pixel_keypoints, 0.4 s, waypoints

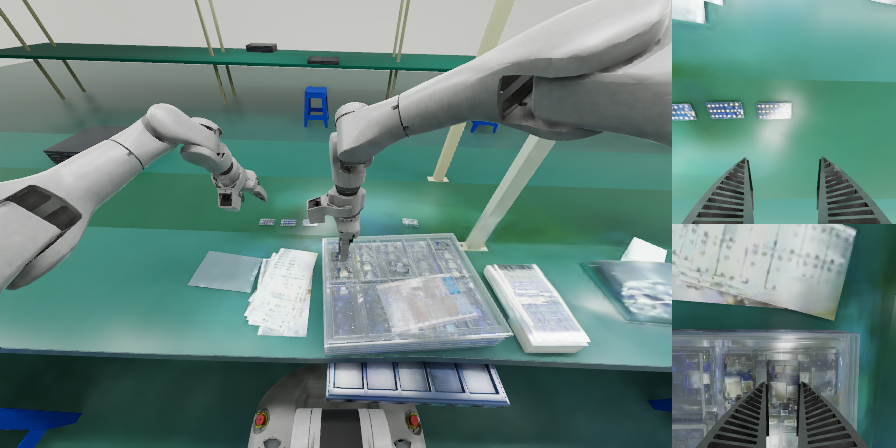R 19 89 703, -2 71 70, -7 -70 71, 31. L -290 -88 818, -1 24 97, -100 -2 -1, 71. Base. Camera 651, 2 -72 -69

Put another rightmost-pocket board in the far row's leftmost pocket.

R507506507506555511505539501 L405442501405462501432463501 B500500500
